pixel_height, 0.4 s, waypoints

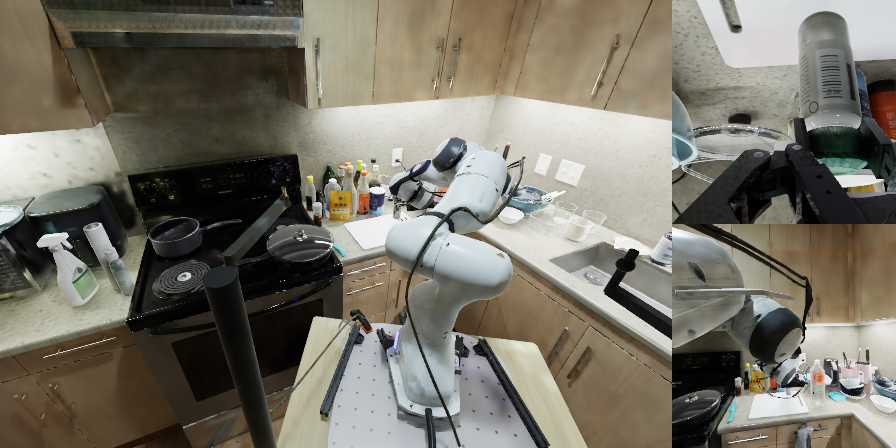R 318 670 1332, -21 72 66, -95 -1 -30, 39. Camera 811, 0 52 86, 100 0 0

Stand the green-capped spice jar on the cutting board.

R399205115501501499461
